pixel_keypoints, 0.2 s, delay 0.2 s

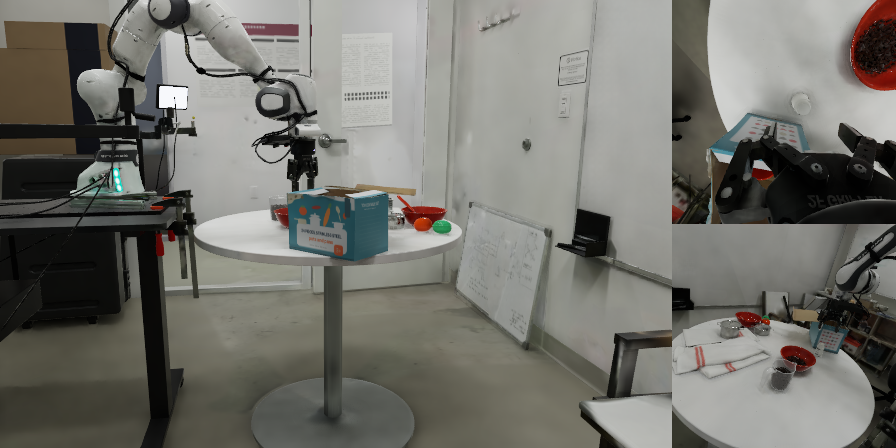R -98 -94 1528, -1 98 18, 45 -16 88, 84. Camera 321, 0 -98 -18

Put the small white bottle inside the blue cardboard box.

R467401506459464508475458503
